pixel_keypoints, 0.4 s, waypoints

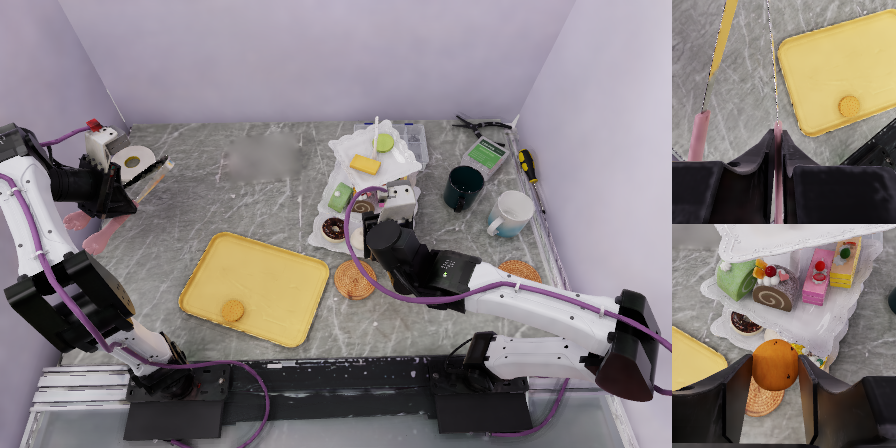R 86 8 850, -18 -58 80, 98 -16 10, 42. L -392 -35 819, 49 -3 87, 80 41 -44, 5. Camera 941, 2 -53 -85

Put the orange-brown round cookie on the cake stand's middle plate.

R565548544548492542558491536 L231471500299475502293470499
